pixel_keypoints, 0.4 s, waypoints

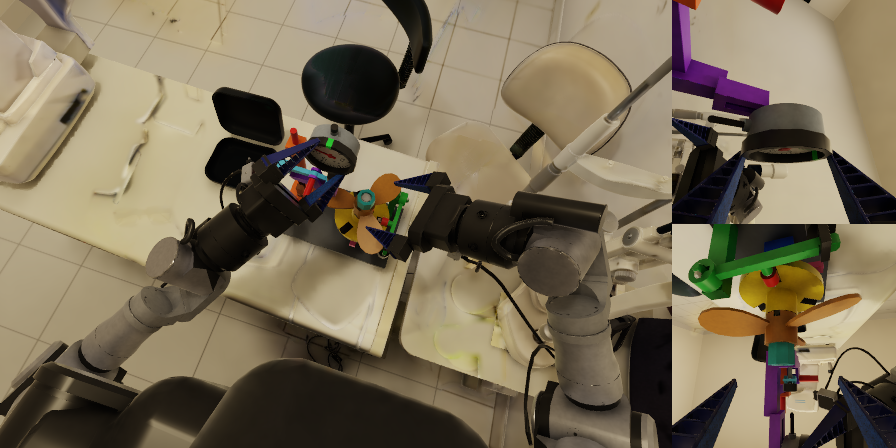R 91 -31 624, -66 -20 72, -53 81 -26, 102. L -13 -97 519, 76 -65 -8, -46 -43 -78, 82. Camera 786, 0 -33 -94

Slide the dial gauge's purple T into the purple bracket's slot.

R607494500566434501531517499 L435481513481387547500422483
